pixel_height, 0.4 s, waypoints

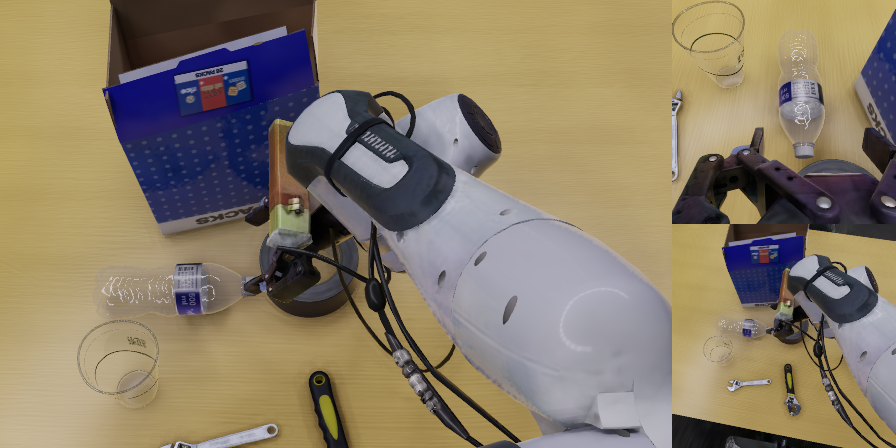R -103 884 475, -71 71 -3, -4 0 100, 88. Camera 1001, 0 86 51, 100 0 0

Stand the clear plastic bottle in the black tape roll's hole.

R201289032500499500499
